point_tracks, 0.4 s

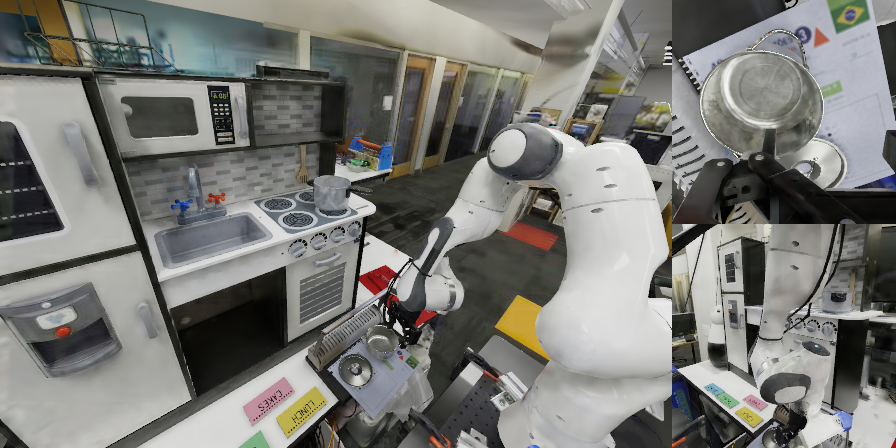R 205 387 917, -24 89 39, 35 46 -82, 79. Camera 907, 6 -87 -48
0: (408.3, 310.4, 0.870)
1: (388.7, 326.1, 0.957)
2: (404.1, 349.3, 0.876)

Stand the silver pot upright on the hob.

0: (407.5, 315.5, 0.875)
1: (387.5, 330.4, 0.962)
2: (403.5, 354.0, 0.882)
